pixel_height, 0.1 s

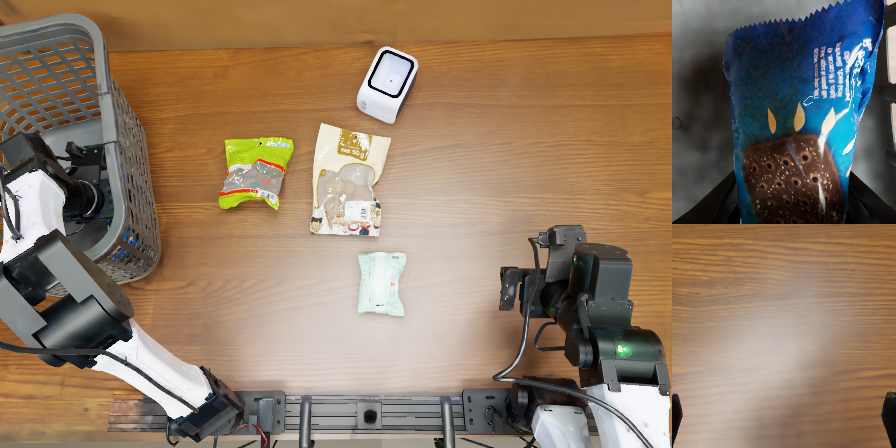R 291 761 176, -1 83 56, 100 0 2, 99. L -440 837 331, 5 96 29, 99 -8 10, 45. Camera 904, -3 95 33, 100 3 0

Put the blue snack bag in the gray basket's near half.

R536274143500500500499 L124215046494499495496
